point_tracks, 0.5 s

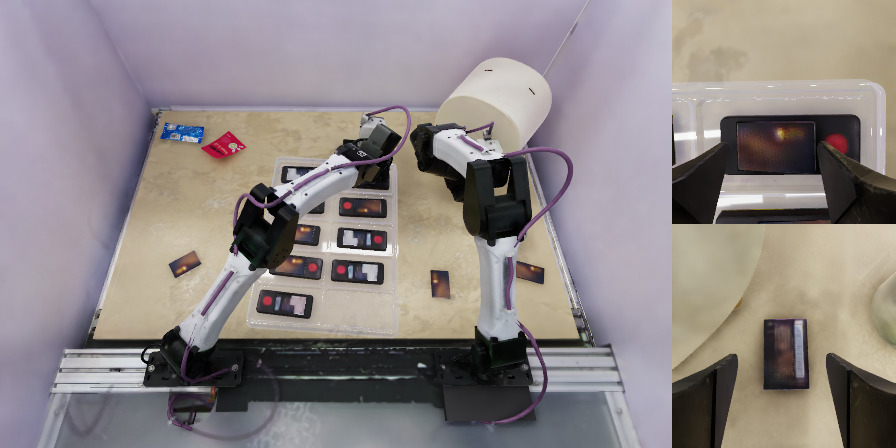R 361 -107 983, 87 14 47, 13 86 -49, 71. L 73 -143 1008, 3 -29 96, 100 9 0, 71. Camera 859, 1 -48 -88
0: (438.4, 174.8, 0.927)
1: (466.9, 170.3, 1.005)
2: (477.3, 198.0, 0.961)
10: (364.9, 178.9, 0.893)
11: (379.6, 172.8, 1.008)
12: (346.1, 169.8, 1.008)

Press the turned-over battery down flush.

0: (438.4, 174.8, 0.927)
1: (466.9, 170.5, 1.005)
2: (477.2, 197.8, 0.961)
10: (364.6, 182.1, 0.899)
11: (375.9, 174.6, 1.013)
12: (350.9, 172.4, 1.014)
